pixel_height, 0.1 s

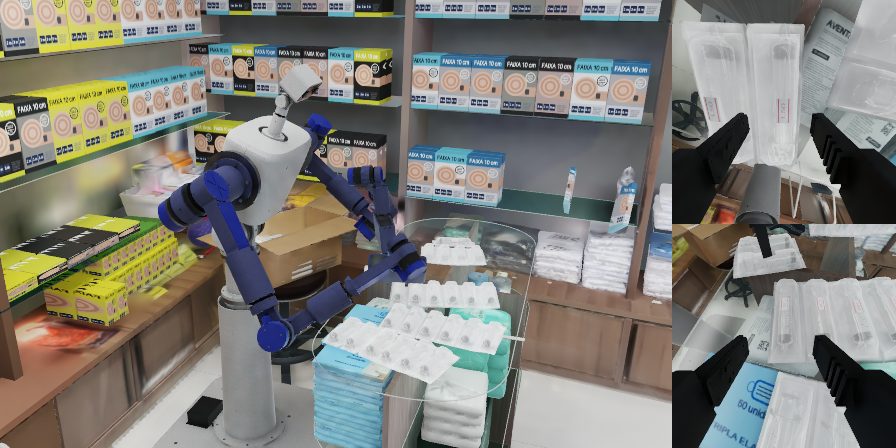R 169 753 1594, 8 70 71, 99 1 -12, 47. L 161 780 1791, 13 99 1, 8 0 -100, 45. Base. Camera 827, 0 34 94, 100 0 0

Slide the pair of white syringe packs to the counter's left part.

R397282074500500500499 L389267032500501500499 B500500500
